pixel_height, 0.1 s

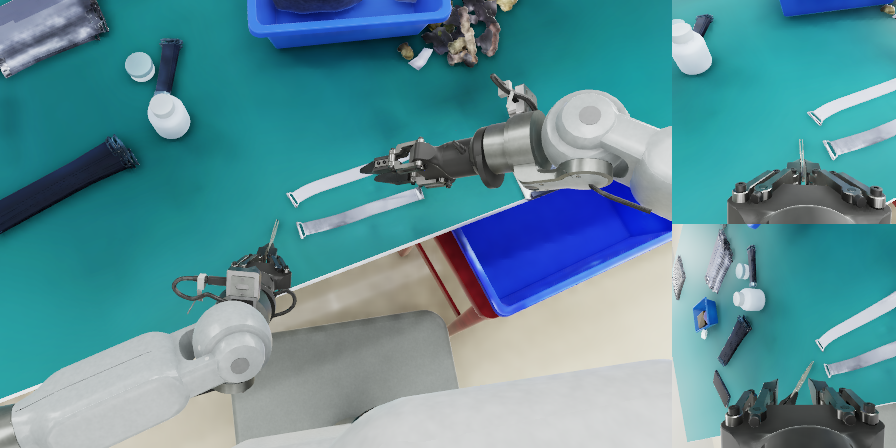R 55 833 306, -76 64 9, 64 77 -8, 36. L -108 974 231, 5 77 64, 100 0 -7, 6. Camera 1040, 0 96 27, 100 0 0

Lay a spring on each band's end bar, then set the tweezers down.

R374174207500500500499 L270247069500500500499
